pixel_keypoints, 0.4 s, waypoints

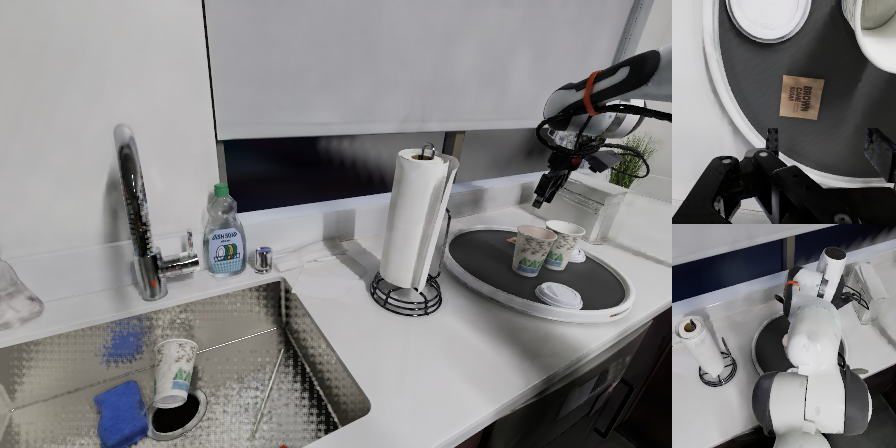R 584 -60 923, -12 83 54, -79 25 -57, 64. Camera 450, 5 -91 -40

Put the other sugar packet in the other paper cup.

R717443539701491539686500540
